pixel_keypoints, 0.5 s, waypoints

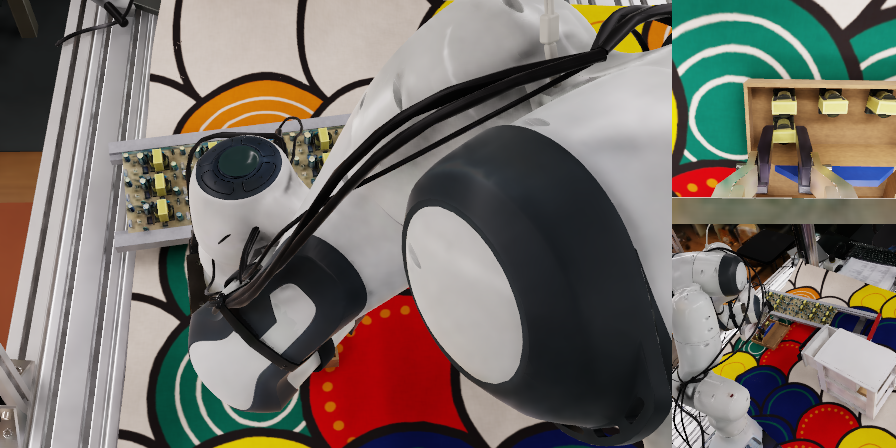R -87 129 943, -3 54 84, -16 -83 53, 17. Camera 892, 2 -54 -84

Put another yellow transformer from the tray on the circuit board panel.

R414572465422671471419632468
